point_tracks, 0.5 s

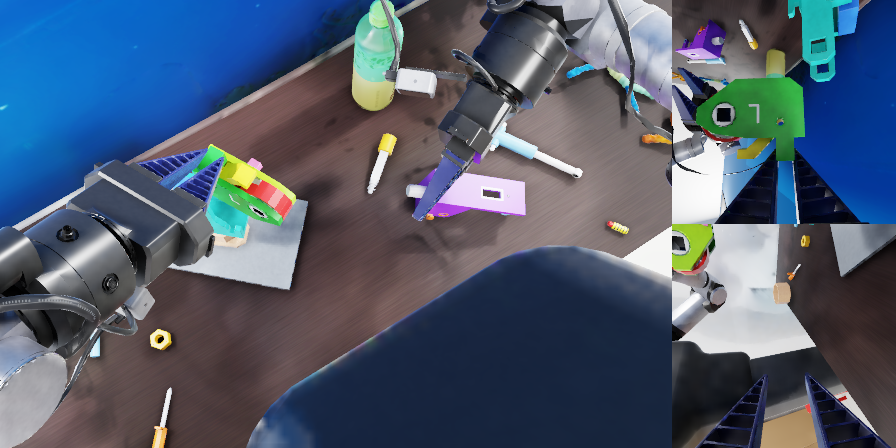R 96 -15 734, -59 80 10, 18 1 98, 39. L -123 -60 623, 43 -50 75, -86 -47 18, 16. Camera 878, 0 -29 -96
0: (484.5, 125.1, 0.722)
1: (418.4, 210.1, 0.705)
2: (421.3, 211.9, 0.763)
10: (125.1, 224.5, 0.532)
11: (193.6, 154.0, 0.626)
12: (224.5, 171.0, 0.619)

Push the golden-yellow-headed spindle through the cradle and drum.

0: (467.2, 109.0, 0.724)
1: (418.7, 207.3, 0.722)
2: (418.2, 199.6, 0.779)
10: (71.2, 217.5, 0.524)
11: (128.8, 141.2, 0.618)
12: (148.4, 146.3, 0.616)
